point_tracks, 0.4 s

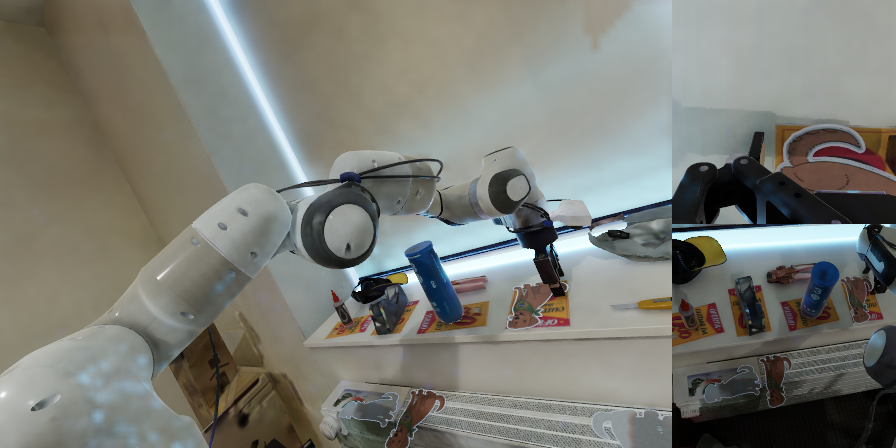R 523 144 640, 45 89 4, -59 33 -74, 87. Camera 400, -45 -89 -4
0: (538.2, 240.1, 0.635)
1: (559.5, 275.0, 0.679)
2: (560.2, 297.9, 0.600)

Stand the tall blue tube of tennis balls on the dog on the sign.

0: (537.8, 239.2, 0.635)
1: (558.7, 274.5, 0.680)
2: (559.4, 297.1, 0.600)
